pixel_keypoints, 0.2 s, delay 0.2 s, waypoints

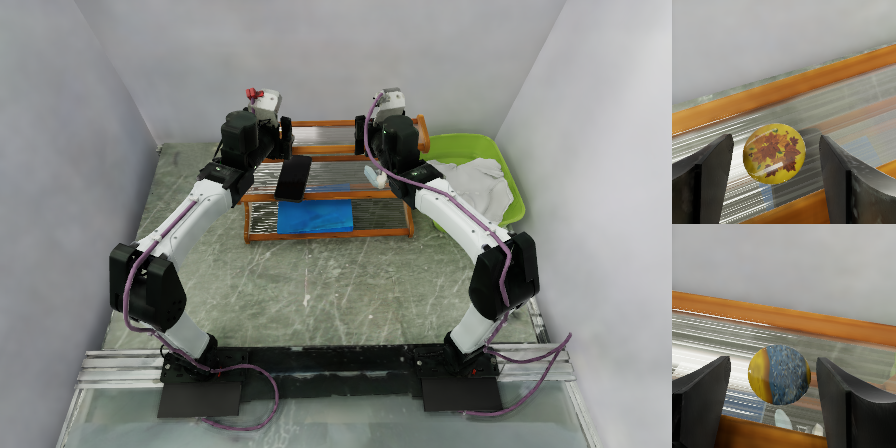R 84 -227 908, -24 -72 65, 97 -19 14, 61. L -138 -220 898, 30 -67 68, 95 27 -15, 62. Camera 956, 2 -53 -85

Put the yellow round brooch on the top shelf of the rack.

R551403488518361489552354489 L422401489460368492426356492
